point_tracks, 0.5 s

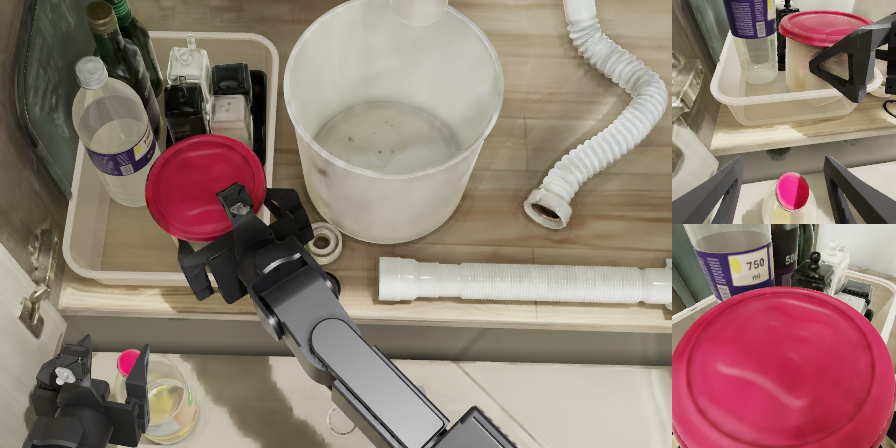R -127 -7 1024, -53 -51 68, 82 -51 26, 100. L -233 134 963, 15 -66 73, 99 15 -6, 61. Camera 1234, 0 -42 -91
0: (274.4, 276.8, 0.943)
1: (176.3, 245.5, 1.009)
2: (267.2, 191.2, 1.039)
10: (74.0, 447.3, 0.875)
11: (152.1, 357.5, 0.961)
12: (77.9, 345.1, 0.966)

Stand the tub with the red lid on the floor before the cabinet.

0: (273.0, 275.9, 0.942)
1: (184.4, 240.3, 1.011)
2: (255.3, 195.5, 1.035)
10: (81.5, 391.3, 0.829)
11: (153.3, 296.0, 0.915)
12: (72.6, 291.3, 0.918)
